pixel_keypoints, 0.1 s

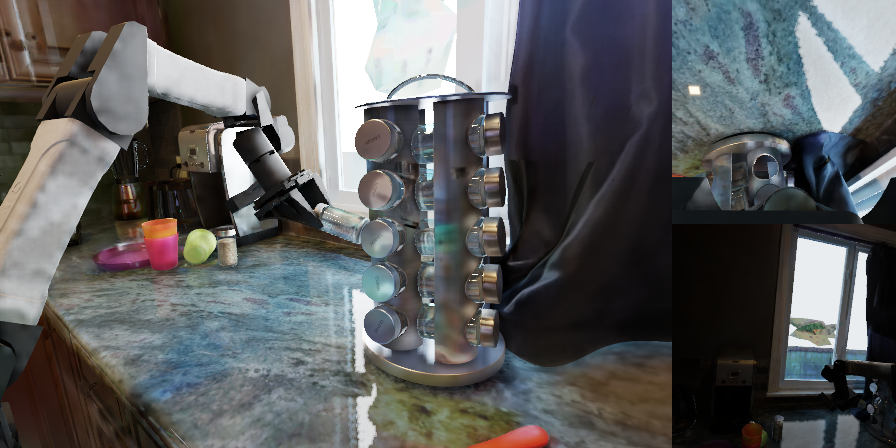R -21 -12 635, 56 83 8, 48 -40 78, 42. Camera 301, -5 -97 -23

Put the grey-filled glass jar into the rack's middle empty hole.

R449383484490471512496464462
